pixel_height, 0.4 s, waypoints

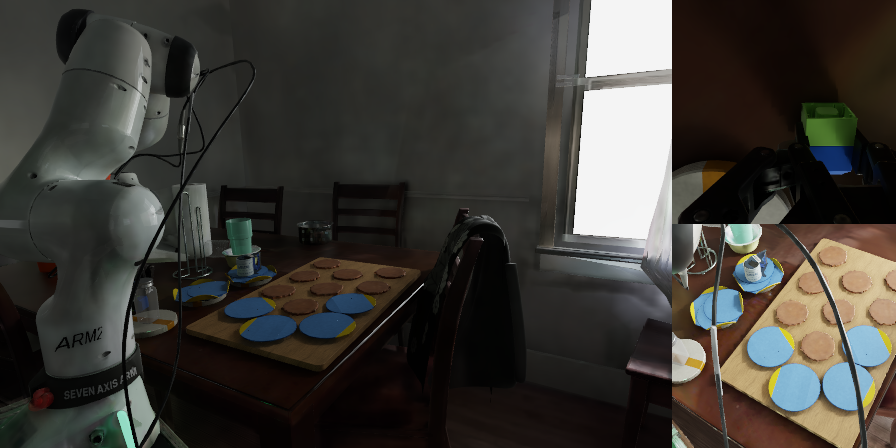R -547 417 1024, 0 100 -1, 21 1 98, 32. Camera 437, -1 21 98, 100 4 0

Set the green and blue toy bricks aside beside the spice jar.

R138303021500500500473
